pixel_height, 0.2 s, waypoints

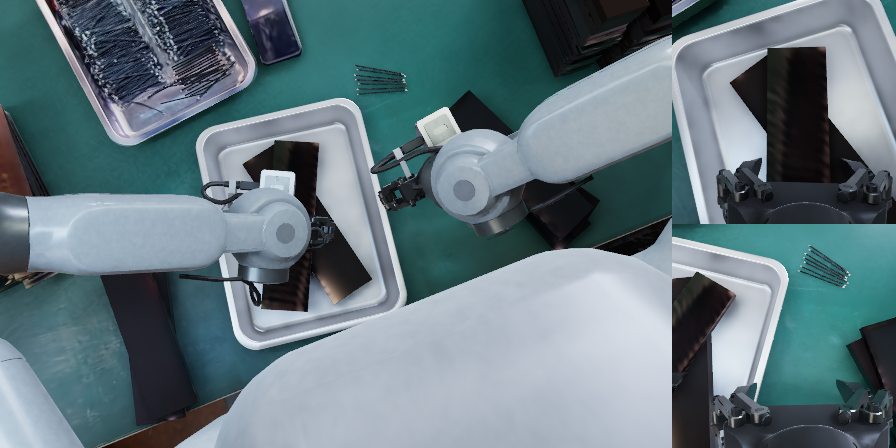R 115 950 230, -12 97 22, 87 0 50, 89. L -69 1005 172, 2 97 22, 100 0 -7, 88. Camera 1048, 0 99 17, 100 0 0

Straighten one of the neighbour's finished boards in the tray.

L291225035500500500501
